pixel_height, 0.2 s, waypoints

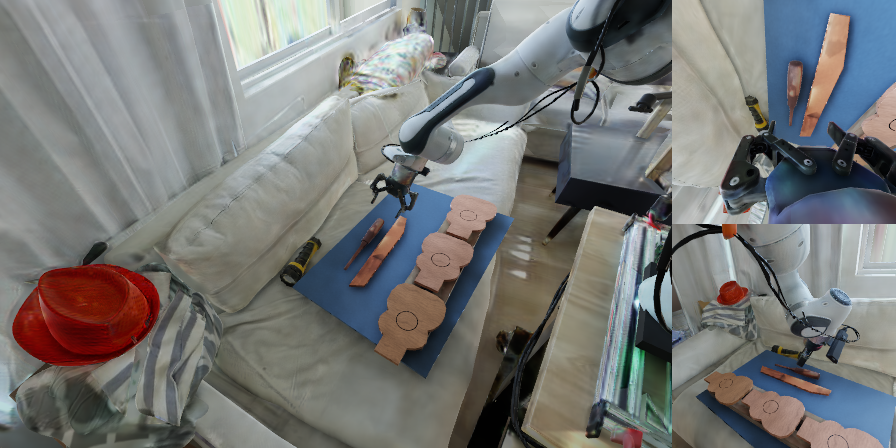R 113 674 775, -45 86 -23, 79 28 -54, 89. Camera 856, -5 68 73, 100 7 0

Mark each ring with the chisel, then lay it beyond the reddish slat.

R384209189501500499499
